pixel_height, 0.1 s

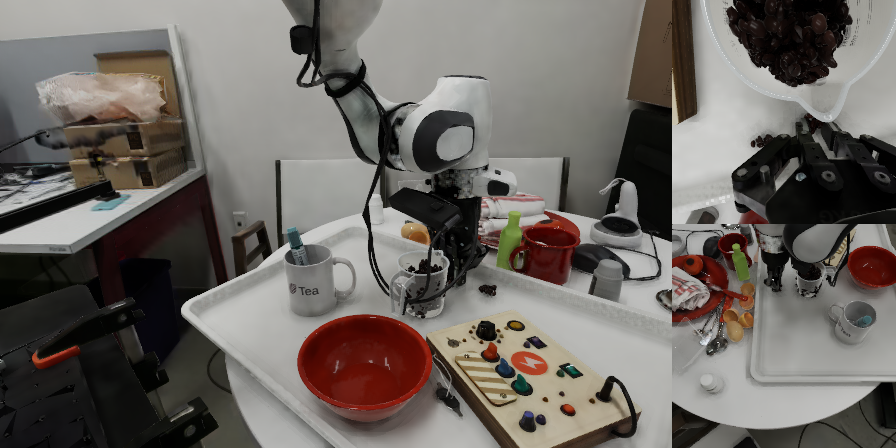R 191 378 615, 0 100 0, -45 0 89, 17. Camera 396, -3 39 92, 100 7 0

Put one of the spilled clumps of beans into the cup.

R453253070499500501483
